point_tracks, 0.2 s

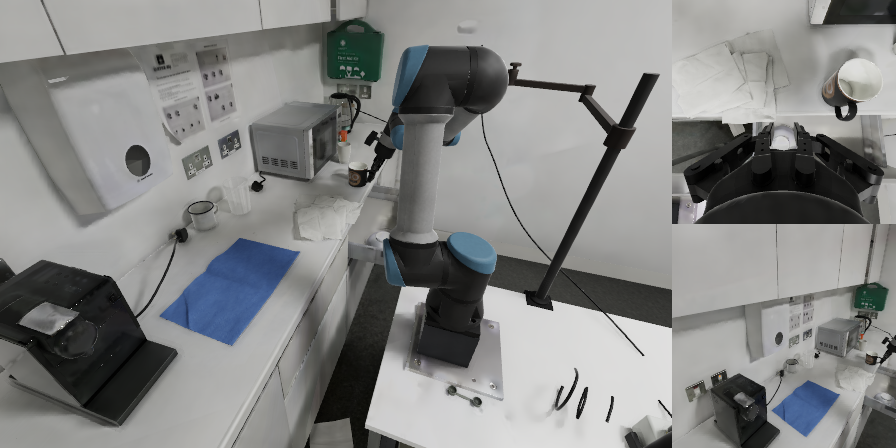R 144 -195 1284, -33 70 63, 35 -54 77, 32. Camera 707, 0 -82 -58
0: (384.0, 151.2, 1.208)
1: (369.7, 178.8, 1.264)
2: (373.0, 173.5, 1.304)

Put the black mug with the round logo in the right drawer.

0: (372.2, 129.6, 1.242)
1: (363.9, 159.4, 1.296)
2: (368.4, 155.0, 1.335)
